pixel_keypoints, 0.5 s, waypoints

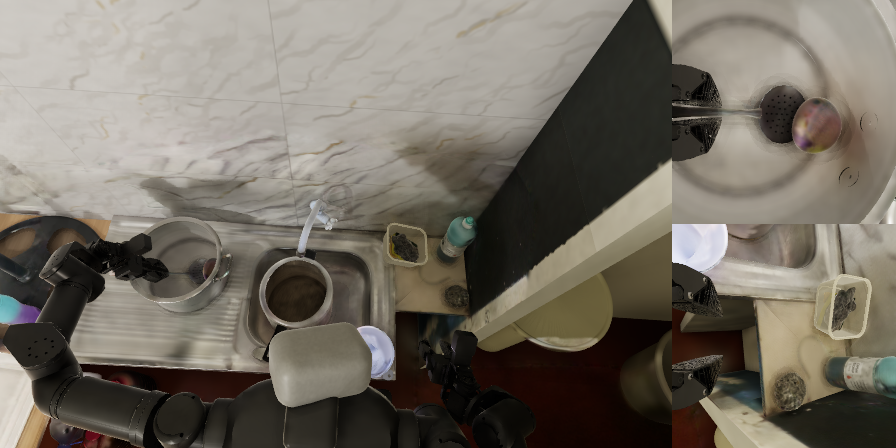R 271 329 1110, -1 -21 98, 99 16 4, 39. L -541 156 1265, 40 30 86, 29 85 -43, 9. Camera 1280, 2 -46 -89

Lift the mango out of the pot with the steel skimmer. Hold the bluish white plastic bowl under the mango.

R614710494591671494615676494 L302563505334579505334571502
